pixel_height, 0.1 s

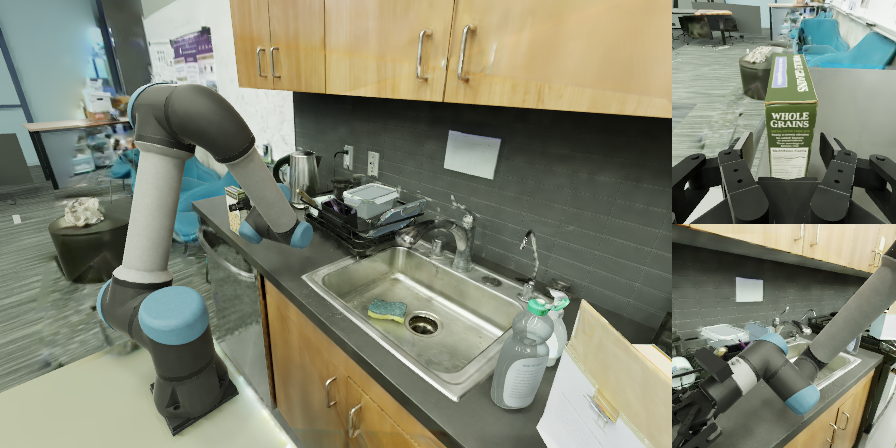R -348 442 1157, -63 38 68, 74 0 68, 60. Camera 695, 0 41 91, 100 0 0

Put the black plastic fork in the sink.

R246201284499499499501
